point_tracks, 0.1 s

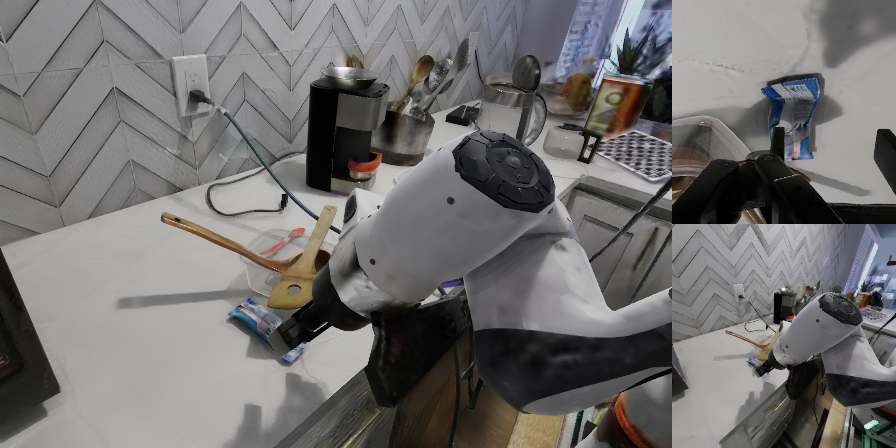R -46 135 514, -47 50 73, -67 34 -66, 58. Camera 465, 7 -85 -52
0: (345.5, 295.8, 0.427)
1: (321.0, 316.4, 0.540)
2: (275.5, 348.1, 0.489)

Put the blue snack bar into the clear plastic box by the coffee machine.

0: (355.5, 320.8, 0.449)
1: (326.4, 323.0, 0.567)
2: (282.1, 352.8, 0.518)
